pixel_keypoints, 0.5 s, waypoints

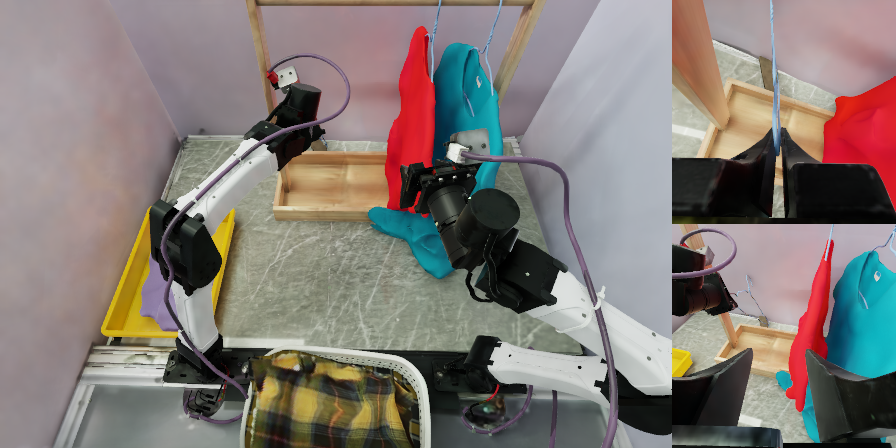R 146 -98 616, -20 -85 50, 98 -17 9, 60. L -68 -237 883, -4 -53 85, 93 -33 -16, 3. Camera 884, -2 -56 -83

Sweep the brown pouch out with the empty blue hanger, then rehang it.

R610504500562420499609408500 L460380494464356498458359495
